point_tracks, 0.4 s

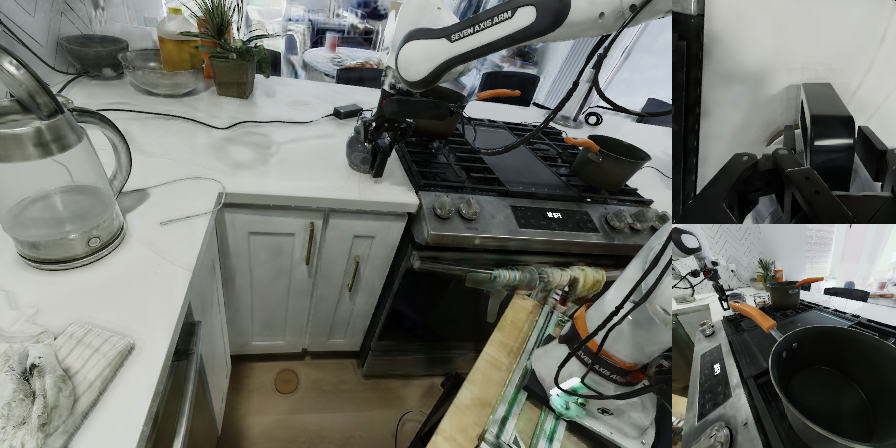R 114 -188 852, -16 70 69, -96 6 -28, 45. Camera 465, 14 -76 -63
0: (392.3, 109.1, 0.769)
1: (390.7, 152.4, 0.861)
2: (368.0, 152.4, 0.843)

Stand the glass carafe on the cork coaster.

0: (394.7, 110.6, 0.766)
1: (395.1, 153.9, 0.860)
2: (368.0, 153.8, 0.839)
